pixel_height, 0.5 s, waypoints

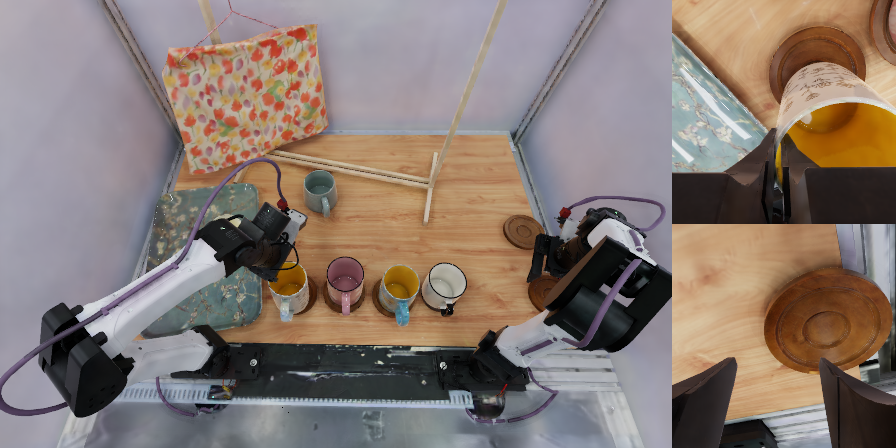R 504 797 305, 5 99 16, 94 1 -35, 64. L -153 726 307, 18 92 35, 85 4 -53, 6. Camera 856, -1 86 51, 100 2 0

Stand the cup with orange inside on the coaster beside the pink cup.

R544280059500500500501 L277264132508496498494
